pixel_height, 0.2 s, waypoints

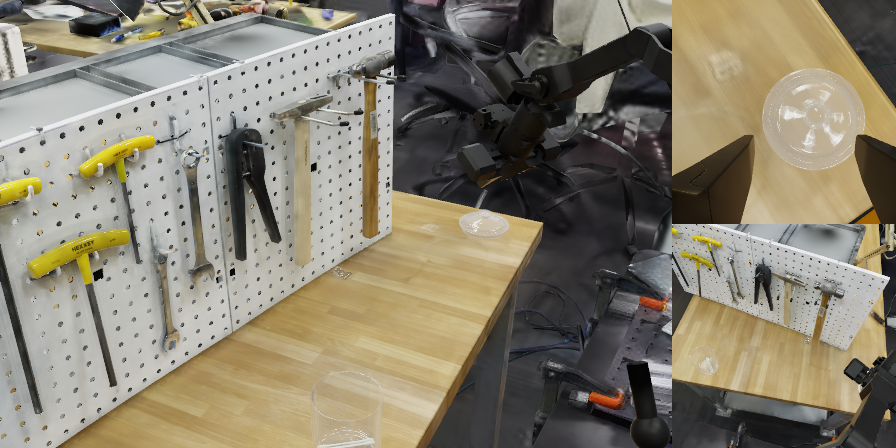R 276 609 1253, -24 87 42, 86 -1 50, 46. Camera 731, 0 49 87, 100 0 0

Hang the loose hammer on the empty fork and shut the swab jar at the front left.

R499182111491503495499
